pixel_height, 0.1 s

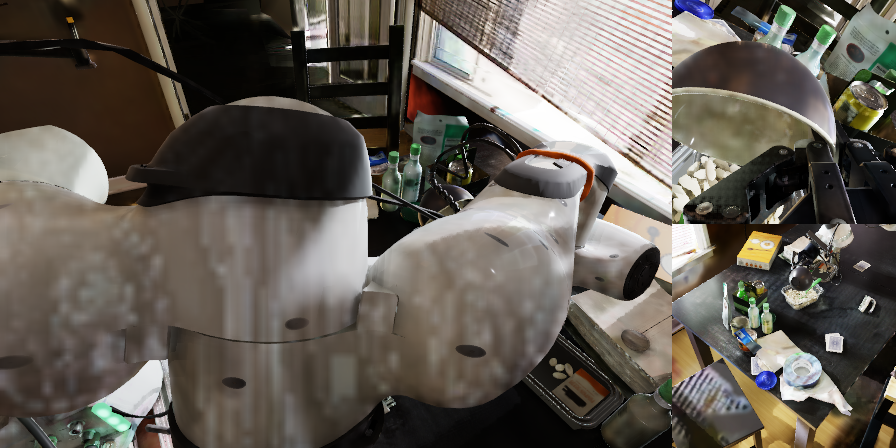R 255 458 596, -28 35 89, 80 -44 42, 9. Camera 631, -2 65 76, 100 2 0

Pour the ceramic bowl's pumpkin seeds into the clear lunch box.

R450202169468498483491
